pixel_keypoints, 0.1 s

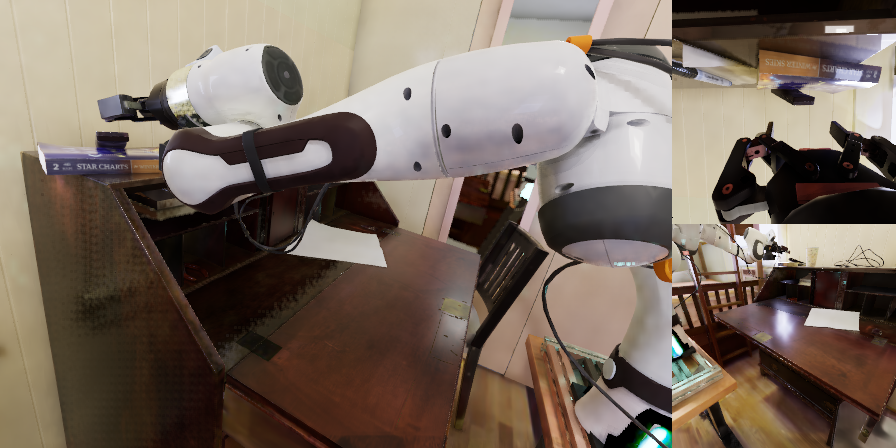R -352 -186 569, -84 -2 54, -53 21 -82, 88. Camera 417, 15 -93 -33

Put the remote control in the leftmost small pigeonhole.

R337330512326348506266344516
